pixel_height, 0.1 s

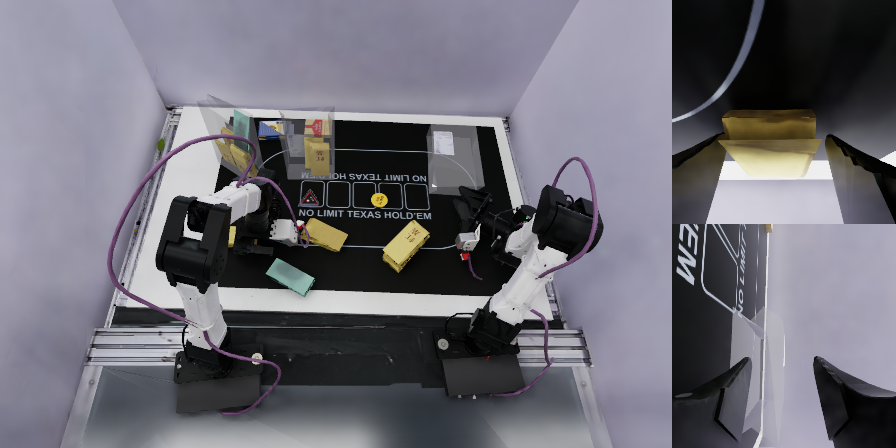R 363 862 560, -81 6 58, -4 -100 5, 57. L -235 917 453, -18 98 1, -2 0 -100, 86. Camera 933, 2 88 48, 100 -2 0

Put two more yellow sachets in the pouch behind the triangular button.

R459197071500500500499 L243237018501500500501
